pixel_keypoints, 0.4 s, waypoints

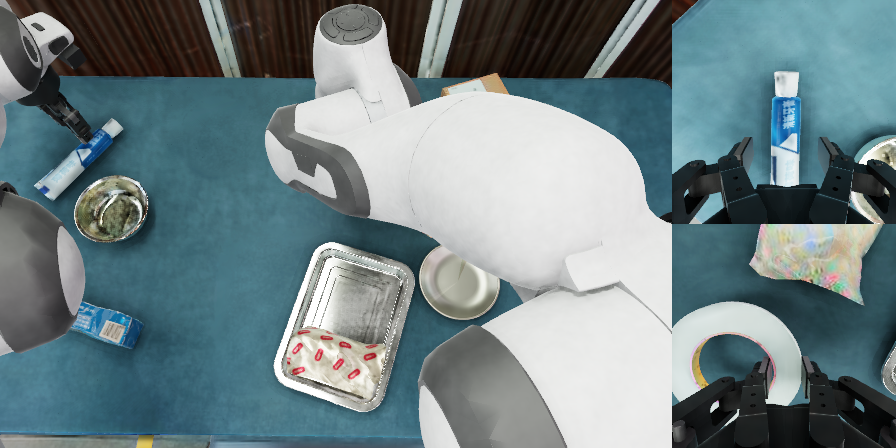R 18 -105 848, 0 35 94, 2 94 -35, 27. L -466 -173 874, 1 38 93, 79 56 -23, 58. Camera 831, -1 -37 -93

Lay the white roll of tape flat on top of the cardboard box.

R513356481513408477514423487 L199290500252371501224339500
